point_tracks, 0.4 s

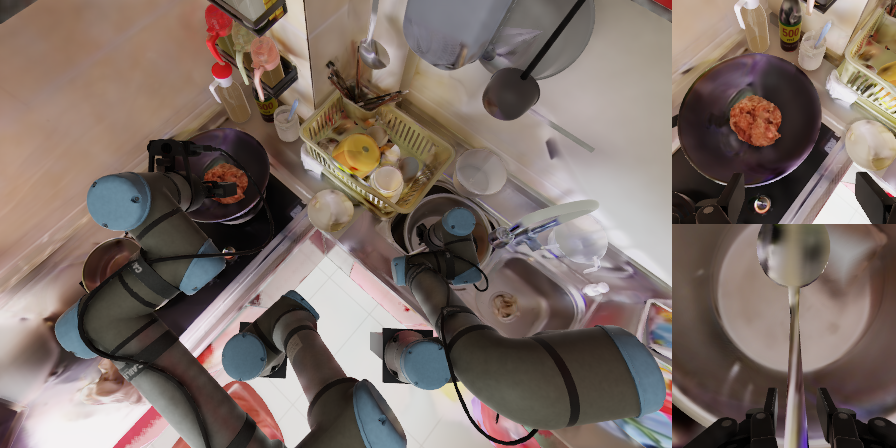R 310 81 1114, 0 29 96, 55 80 -24, 36. L -282 -85 725, 2 -20 98, 100 2 -2, 88. Camera 1095, 0 -29 -96
0: (435.7, 239.0, 0.999)
1: (420.6, 241.0, 1.121)
2: (430.5, 254.1, 1.107)
10: (185.0, 191.6, 0.607)
11: (234.4, 186.7, 0.724)
12: (187.1, 186.0, 0.726)

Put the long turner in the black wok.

0: (435.9, 238.9, 1.009)
1: (420.9, 240.8, 1.131)
2: (430.8, 253.9, 1.117)
